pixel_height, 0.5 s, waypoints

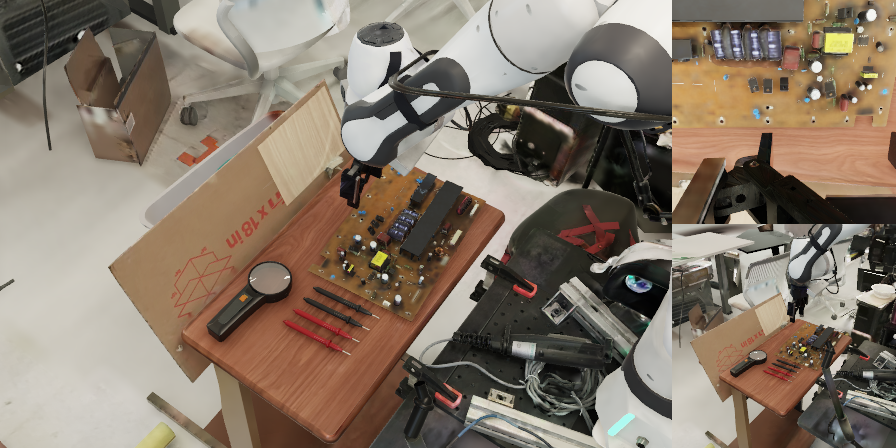R 54 1005 884, -3 100 0, -50 -1 -87, 82. Camera 1165, 0 78 63, 100 0 0

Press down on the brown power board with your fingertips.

R370196204500501497507
